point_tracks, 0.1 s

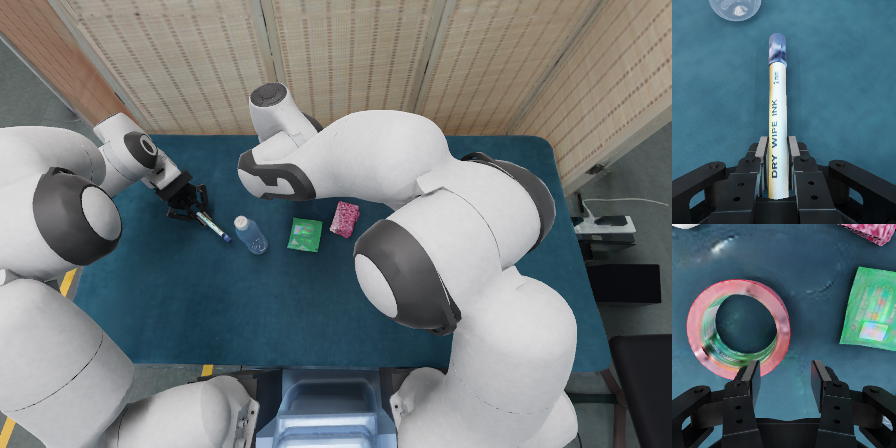R -125 -116 905, 0 37 93, 1 93 -37, 38. L -384 -18 954, 42 67 61, -64 70 -32, 13. Camera 903, -2 -37 -93
0: (284.4, 157.5, 0.794)
1: (291.0, 172.7, 0.916)
2: (290.2, 191.3, 0.895)
10: (173.5, 187.4, 0.880)
11: (199.2, 221.8, 0.949)
12: (207.9, 214.0, 0.959)

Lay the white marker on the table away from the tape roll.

0: (283.9, 157.2, 0.799)
1: (291.6, 172.5, 0.921)
2: (290.8, 191.0, 0.899)
10: (175.5, 187.4, 0.889)
11: (203.8, 219.2, 0.960)
12: (209.0, 214.3, 0.965)
